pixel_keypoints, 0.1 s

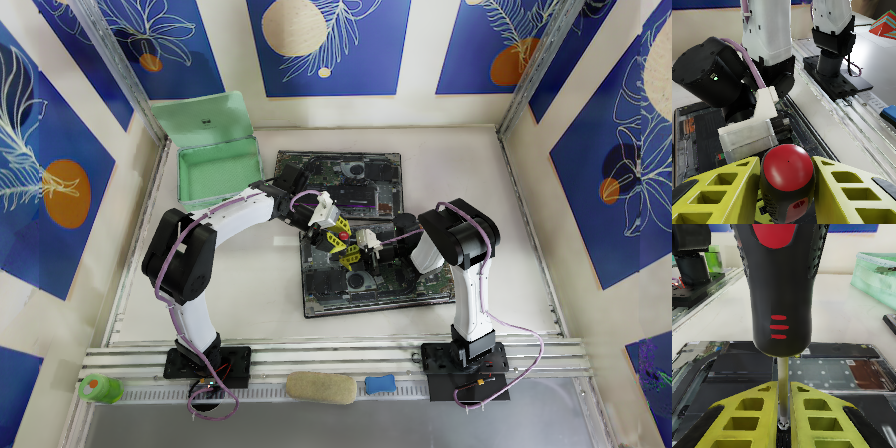R 18 93 980, -98 16 9, -9 -86 50, 5. L 20 38 881, 88 46 13, -35 79 -51, 30. Camera 951, -1 -50 -86

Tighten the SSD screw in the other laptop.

R551542503507557505506548501 L463488504504538502512507510
